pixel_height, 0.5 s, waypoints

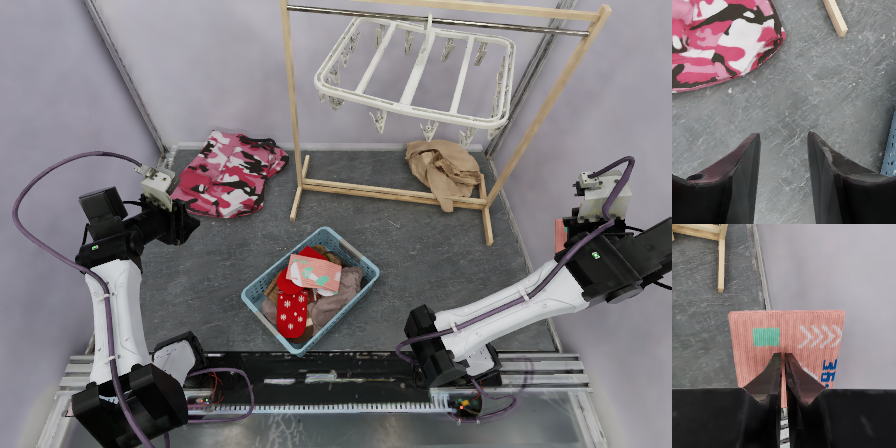R 456 535 355, 30 42 86, 92 -37 -14, 2. L -316 654 467, 38 43 82, 91 -1 -42, 32. Camera 891, 2 82 57, 100 -2 0

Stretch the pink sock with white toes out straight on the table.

R571239344500497506498 L189219237501500500499
